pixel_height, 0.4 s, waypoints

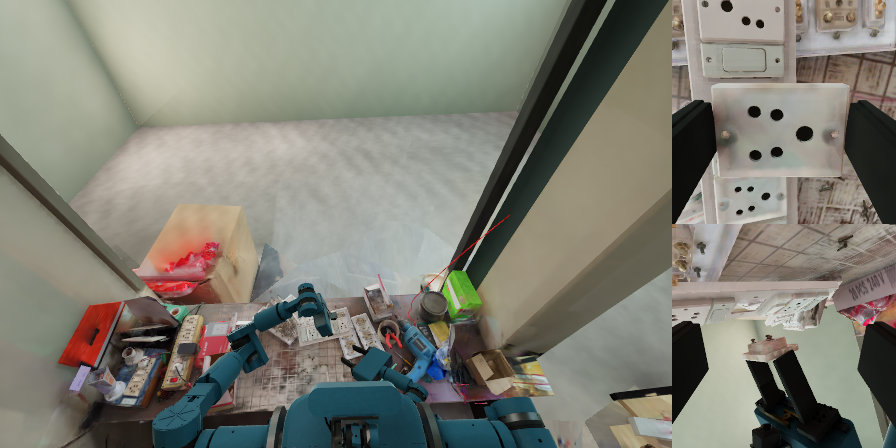R 28 1173 390, -76 38 53, -64 -27 -72, 67. L -58 1154 494, 23 97 -4, 22 -9 -97, 57. Camera 1265, -2 73 69, 100 2 0

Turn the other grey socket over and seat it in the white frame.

R350354094501500499500 L329326096523499517489
